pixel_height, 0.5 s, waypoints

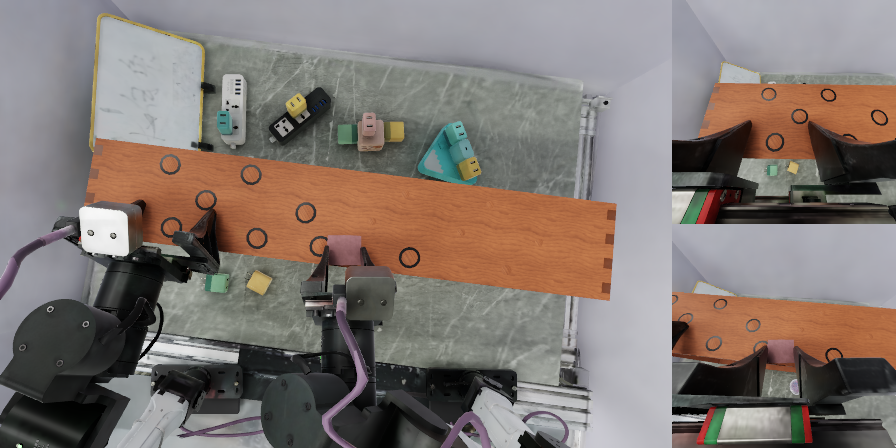R 15 465 -5, 0 32 95, 100 1 0, 44. L -207 466 49, 11 35 93, 99 0 -11, 91. Camera 853, 1 100 7, 100 -1 0

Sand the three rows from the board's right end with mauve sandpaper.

R326256362492492499485 L180220359490500504501
